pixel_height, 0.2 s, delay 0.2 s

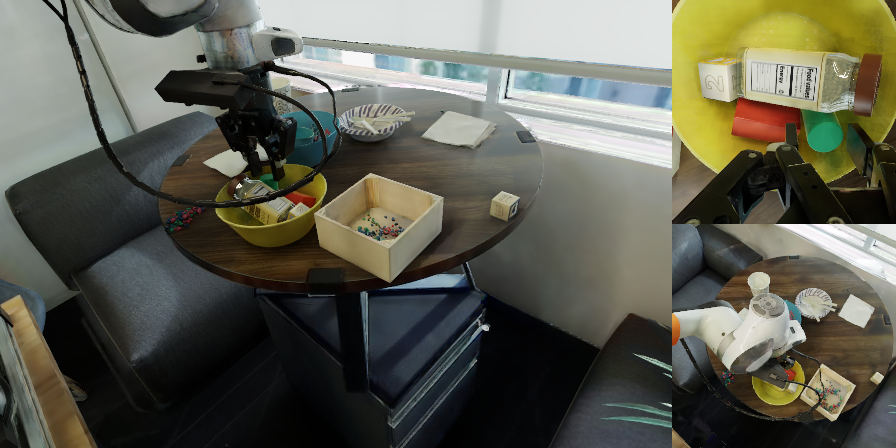R -149 304 555, 0 100 -2, -87 1 49, 42. Camera 386, -7 61 79, 99 12 0

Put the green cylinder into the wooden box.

R268179065503500501499
